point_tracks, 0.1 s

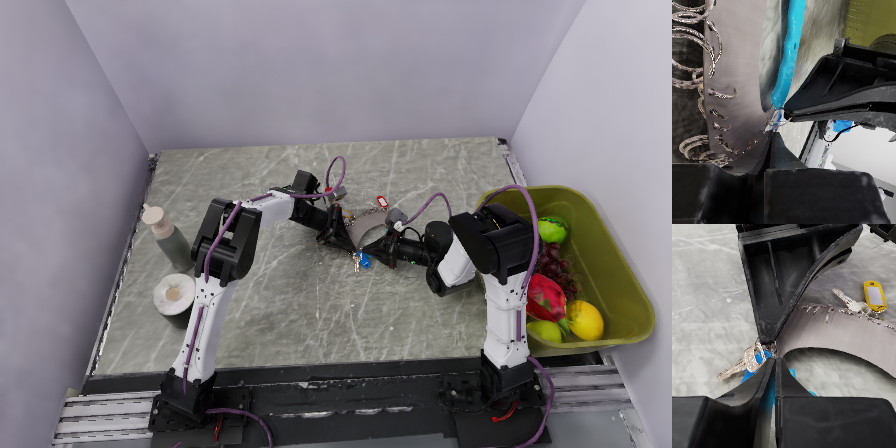R 80 64 976, -92 -21 33, 37 -75 55, 2. L 39 58 991, 89 37 27, 42 -40 -81, 2. Camera 881, -2 -57 -82
0: (412.8, 260.0, 0.937)
1: (365.7, 252.2, 0.970)
2: (368.4, 245.4, 0.982)
10: (309.6, 229.1, 0.958)
11: (352.9, 244.5, 0.982)
12: (349.1, 247.4, 0.999)

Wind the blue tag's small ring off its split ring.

0: (413.0, 258.9, 0.936)
1: (365.8, 250.9, 0.969)
2: (368.3, 244.7, 0.980)
10: (310.0, 229.6, 0.959)
11: (352.8, 245.4, 0.985)
12: (349.3, 248.1, 1.001)
